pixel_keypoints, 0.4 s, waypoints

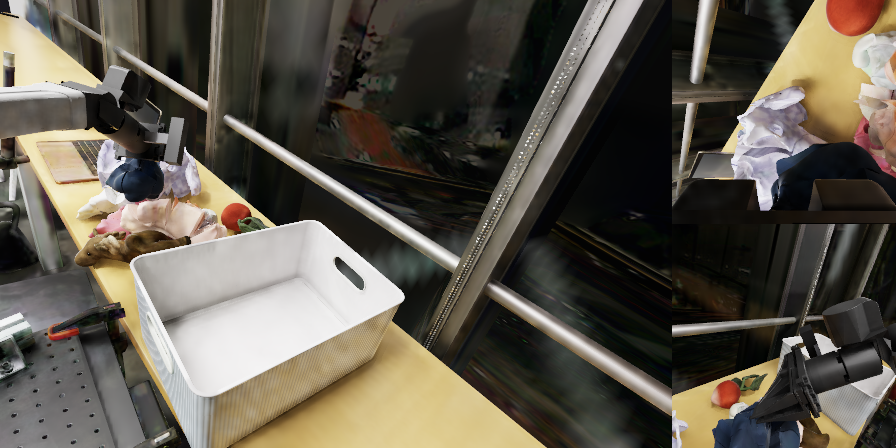R -448 -164 809, -4 13 99, -11 98 -13, 8. Camera 560, 22 -84 -49

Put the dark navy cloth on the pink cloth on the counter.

R274378520308385521302426514
